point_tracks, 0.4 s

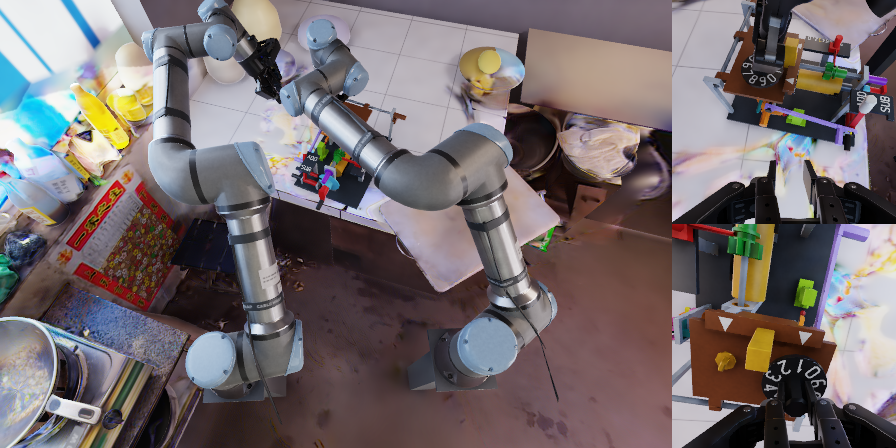R -10 -399 1192, 9 23 97, -97 -20 13, 23. L -176 -410 1163, 48 50 72, -23 87 -44, 30. Camera 1068, -2 -47 -89
0: (329.0, 80.7, 1.075)
1: (339.2, 104.0, 1.189)
2: (326.6, 102.0, 1.195)
10: (257.6, 66.4, 1.076)
11: (279.0, 102.3, 1.152)
12: (283.6, 91.2, 1.174)

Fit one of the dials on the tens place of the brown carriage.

0: (328.8, 82.9, 1.083)
1: (335.5, 105.3, 1.198)
2: (329.7, 104.4, 1.200)
10: (257.7, 66.5, 1.076)
11: (279.1, 102.3, 1.152)
12: (283.7, 91.4, 1.174)
